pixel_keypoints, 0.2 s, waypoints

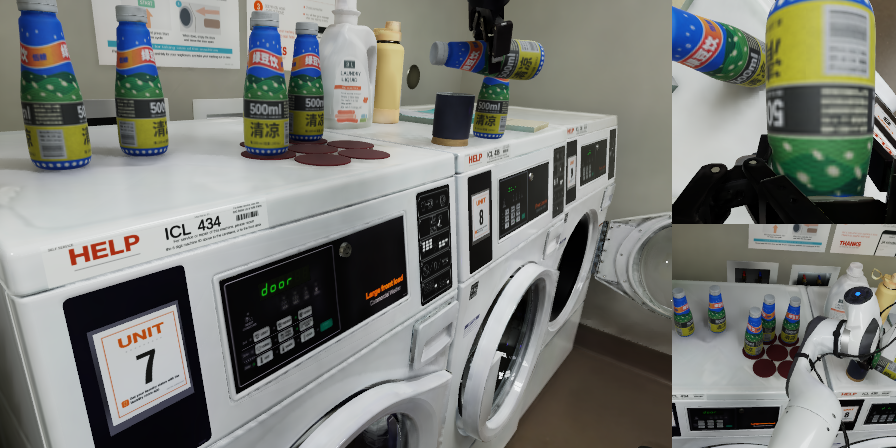R 289 -311 865, 20 68 70, 13 69 -71, 64. Camera 145, 5 -94 -33

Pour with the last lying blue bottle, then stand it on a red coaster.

R662173536654256517662272552
